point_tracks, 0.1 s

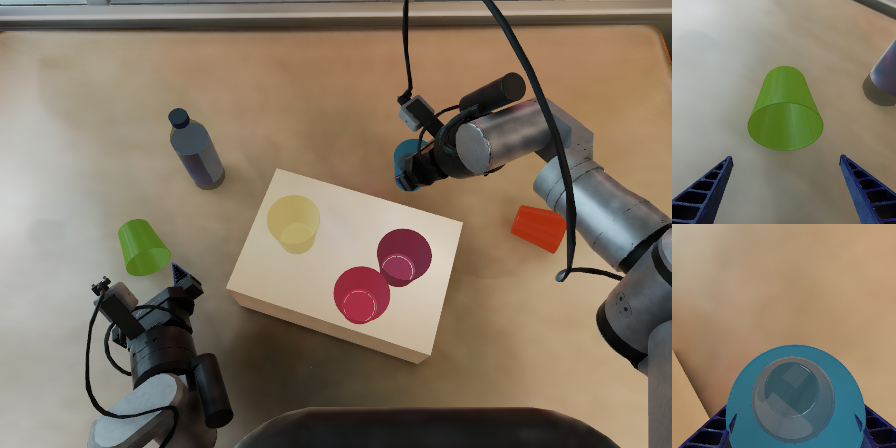R 143 -108 871, -33 -2 94, 76 -60 25, 77. L -311 98 804, -41 -55 72, 81 -58 2, 87. Camera 850, 0 -38 -93
0: (450.0, 158.3, 0.758)
1: (394.5, 180.5, 0.859)
2: (432.5, 150.3, 0.883)
10: (162.7, 332.4, 0.717)
11: (178.3, 263.1, 0.804)
12: (126.4, 300.0, 0.803)

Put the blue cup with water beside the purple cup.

0: (451.9, 153.2, 0.744)
1: (403.5, 169.6, 0.850)
2: (425.8, 151.9, 0.864)
10: (162.7, 332.4, 0.717)
11: (178.5, 263.0, 0.805)
12: (126.3, 300.0, 0.803)
